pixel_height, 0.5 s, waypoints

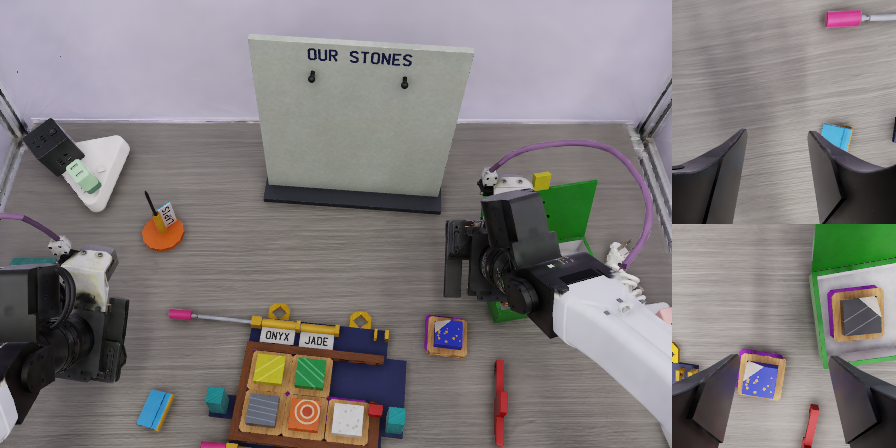R 202 757 401, -5 77 63, 100 5 2, 73. L -304 771 296, 7 83 56, 99 1 -15, 48. Camera 861, 0 84 54, 100 -1 0

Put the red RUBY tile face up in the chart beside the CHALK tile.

R574256075501479495501 L102350090500500500499
